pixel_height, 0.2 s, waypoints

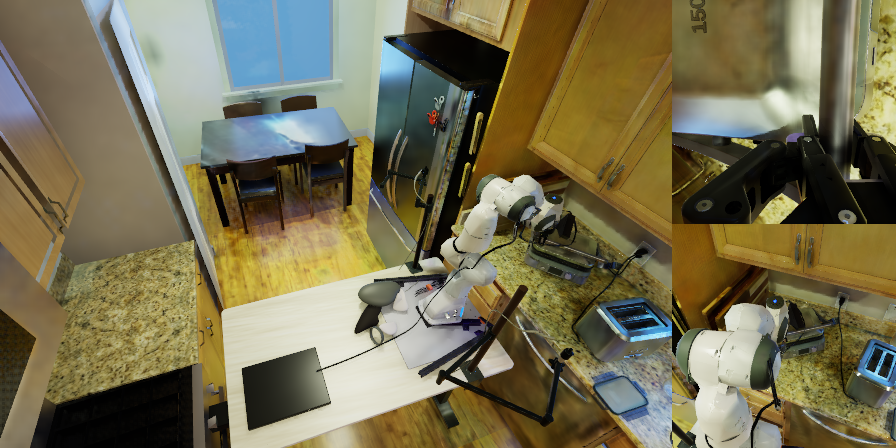R 1055 1238 1224, 30 94 15, -51 30 -81, 20. Camera 1411, 0 67 74, 100 0 0

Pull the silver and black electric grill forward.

R542242174500500500485
